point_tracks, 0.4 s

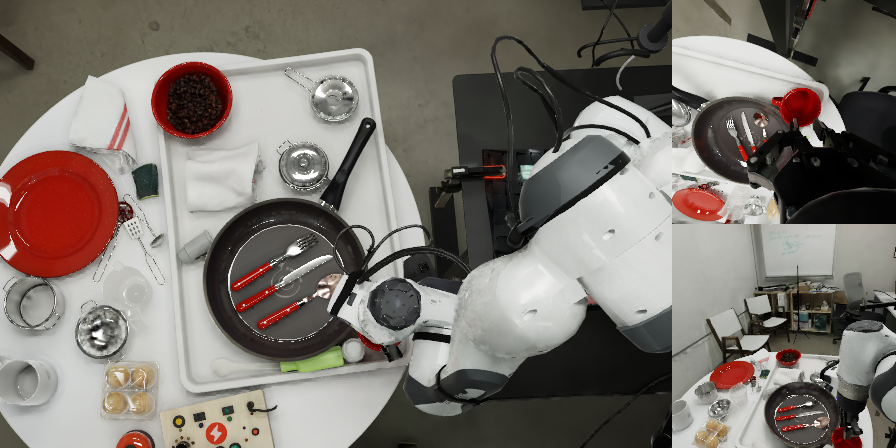R 73 180 1349, -1 21 98, 36 91 -19, 33. Camera 1497, 0 -22 -98
0: (382.5, 320.4, 1.232)
1: (371.9, 312.4, 1.355)
2: (383.1, 340.7, 1.344)

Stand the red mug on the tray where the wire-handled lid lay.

0: (390.9, 332.7, 1.225)
1: (380.9, 323.8, 1.348)
2: (391.1, 353.0, 1.337)
